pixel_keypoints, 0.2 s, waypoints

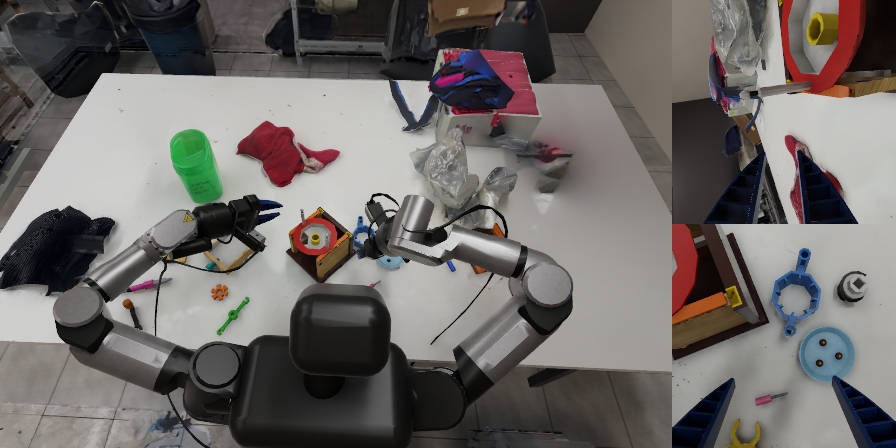R 113 71 1049, -15 19 97, 92 -34 21, 83. L -169 -41 1065, 76 -18 63, -34 71 62, 27. Camera 1051, 0 -55 -83

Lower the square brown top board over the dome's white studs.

R557530504528548504563528504 L402489500439489502443467498
